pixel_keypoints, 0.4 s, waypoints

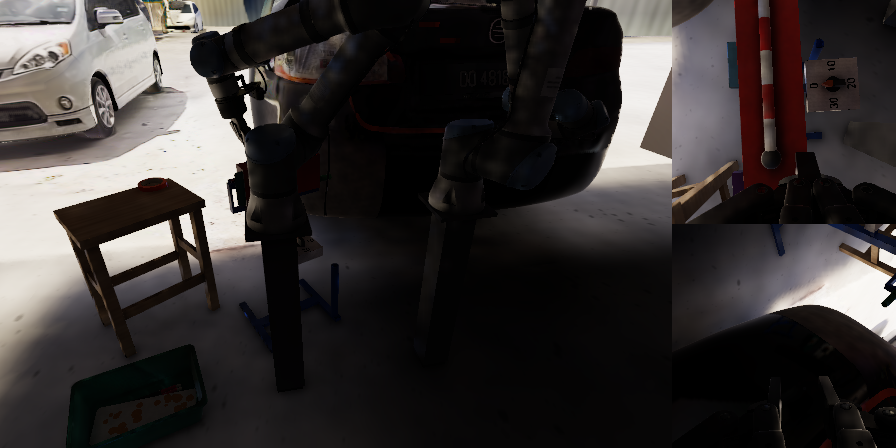R 497 -206 1246, -69 30 66, -71 -45 -54, 27. L -256 -220 1149, 22 77 60, 52 43 -74, 0. Camera 1096, 0 -87 -49

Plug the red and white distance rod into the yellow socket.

R691380500656409498651400502 L434335574455379582453377575
